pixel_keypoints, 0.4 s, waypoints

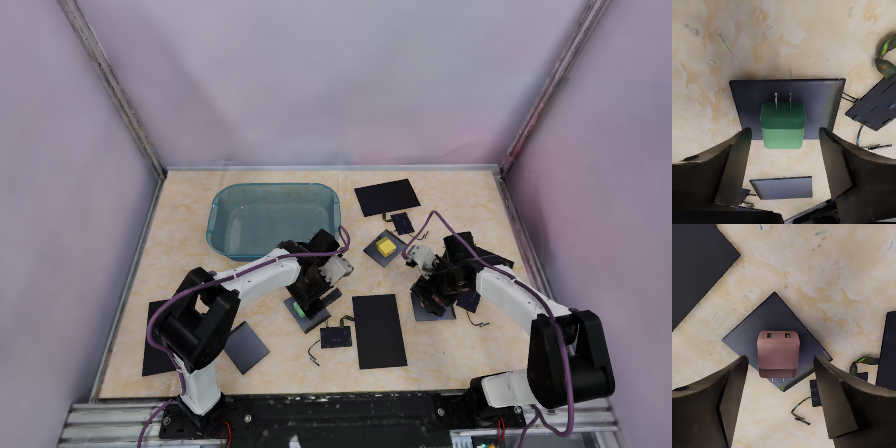R 256 194 979, -33 31 89, 60 -66 45, 70. L -80 207 970, 13 47 87, 59 67 -45, 69. Camera 949, 2 -57 -82

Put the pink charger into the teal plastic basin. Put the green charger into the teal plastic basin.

R624607512589636512603600509 L458600510477640511460605507
